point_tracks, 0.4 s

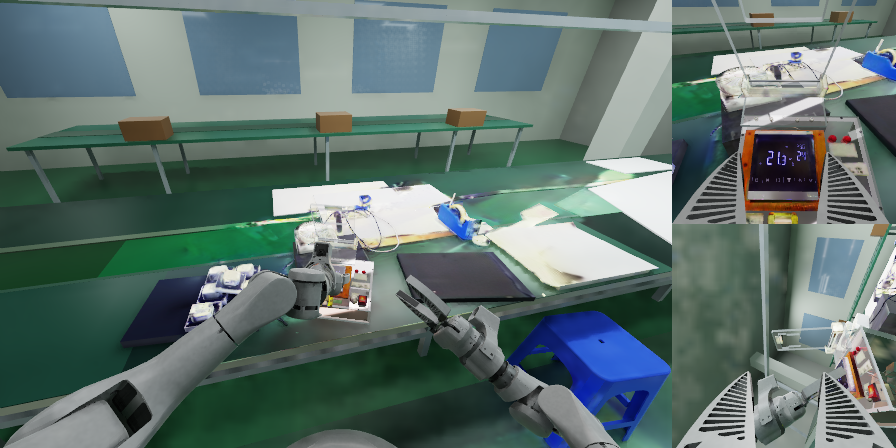R 175 161 673, -70 -62 36, -4 54 84, 89. L -20 156 829, 11 10 99, 99 9 -12, 104. Base. Camera 685, 1 -87 -50
0: (447.5, 325.4, 0.629)
1: (412.7, 280.9, 0.627)
2: (401.3, 295.8, 0.718)
10: (323.3, 279.0, 0.710)
11: (349.6, 277.2, 0.822)
12: (309.5, 272.8, 0.836)
base: (0.000, 0.000, 0.000)

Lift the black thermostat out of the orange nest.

0: (447.6, 325.3, 0.629)
1: (412.7, 280.9, 0.627)
2: (401.3, 295.8, 0.718)
10: (323.4, 277.5, 0.720)
11: (349.4, 275.7, 0.832)
12: (309.5, 271.3, 0.846)
